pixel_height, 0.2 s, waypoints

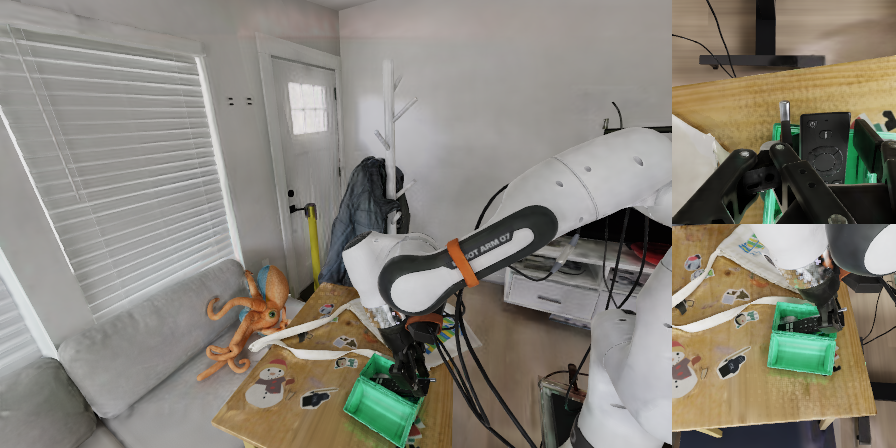R 150 533 431, 35 92 -19, -49 1 -87, 49. Camera 615, -2 35 94, 100 6 0

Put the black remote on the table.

R421384078500499503460
